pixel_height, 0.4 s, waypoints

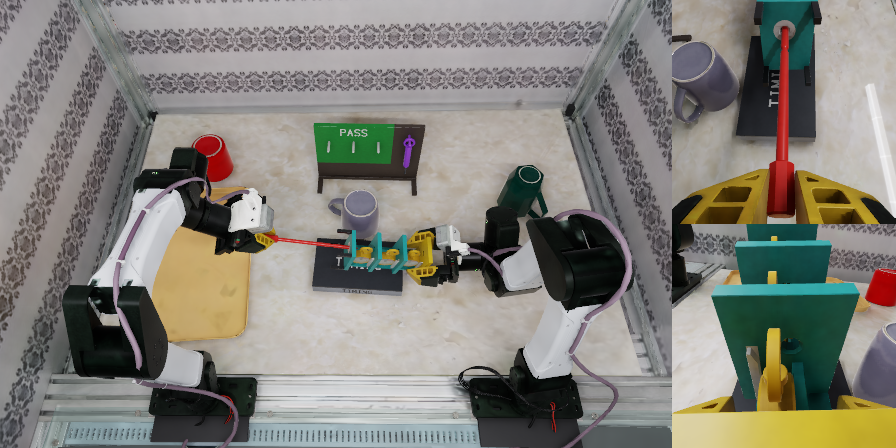R 125 870 438, -99 10 5, 4 -11 99, 52. L -151 772 436, 75 66 5, -4 11 -99, 12. Camera 963, -3 86 51, 100 3 0

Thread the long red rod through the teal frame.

R412258093500500500486 L275239185500500499497
